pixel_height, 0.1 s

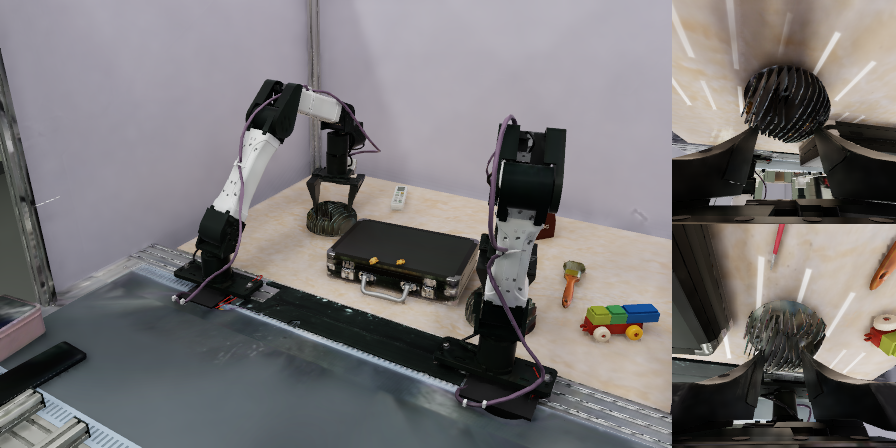R 330 610 988, 8 97 21, 95 -1 -32, 59. L -8 611 1416, -1 100 -2, 97 1 -23, 84. Camera 670, 0 42 91, 100 0 0

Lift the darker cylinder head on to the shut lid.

R502291060503500500459 L333207059500500500499
